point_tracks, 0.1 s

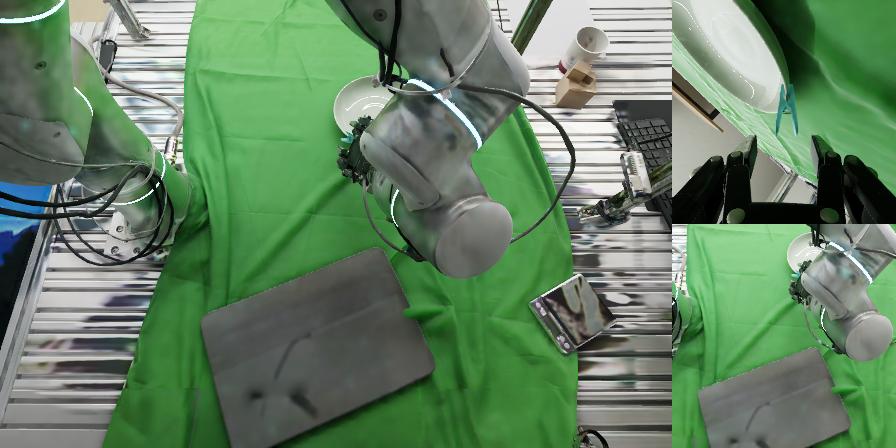R 24 -178 764, -30 -47 83, -47 83 30, 46. Camera 726, -1 -37 -93
0: (370.2, 155.9, 0.664)
1: (355.7, 122.9, 0.754)
2: (340.4, 151.7, 0.773)

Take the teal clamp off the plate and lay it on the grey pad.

0: (366.6, 155.8, 0.667)
1: (353.7, 122.9, 0.757)
2: (338.4, 151.5, 0.777)
